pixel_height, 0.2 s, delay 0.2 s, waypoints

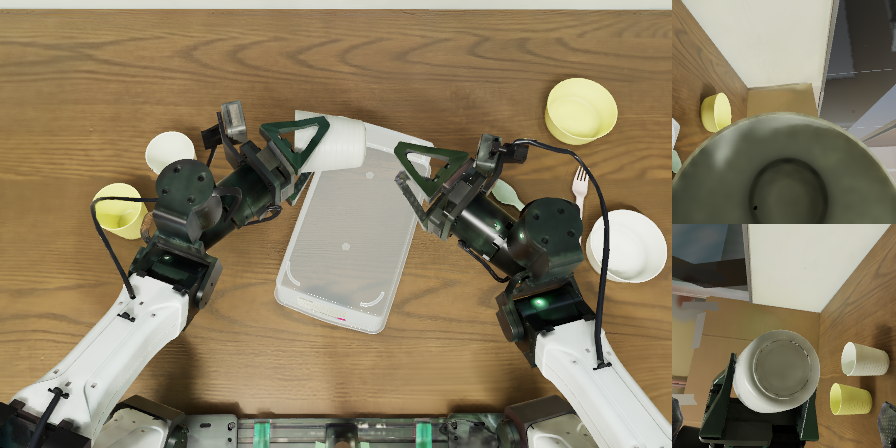R 88 617 282, -76 4 65, 12 99 9, 92. L -19 620 318, 75 7 66, 11 -99 -1, 75. Camera 889, 1 95 32, 100 -1 0

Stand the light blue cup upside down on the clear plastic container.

R384146278488503513501 L330135277496498488496
